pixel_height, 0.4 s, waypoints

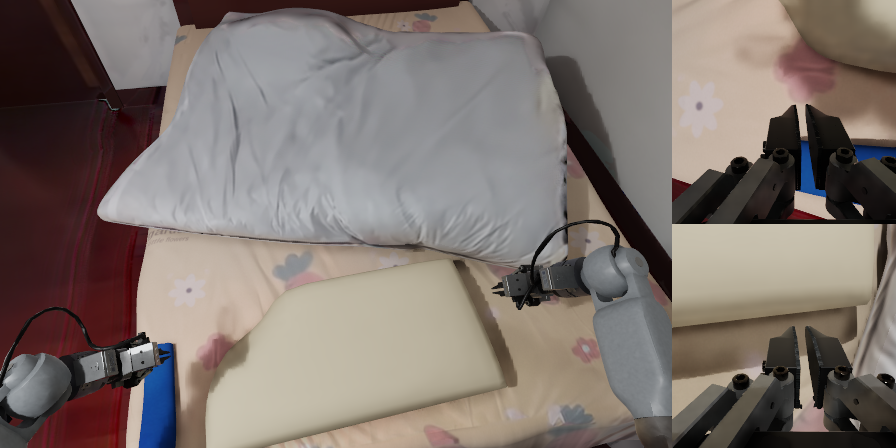R 399 923 459, -39 87 30, -9 -36 93, 9. L -368 923 298, 35 83 43, 29 34 -90, 9. Camera 1102, 1 81 58, 100 -1 0

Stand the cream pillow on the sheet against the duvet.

R497281177499489492491 L165352176498507506491
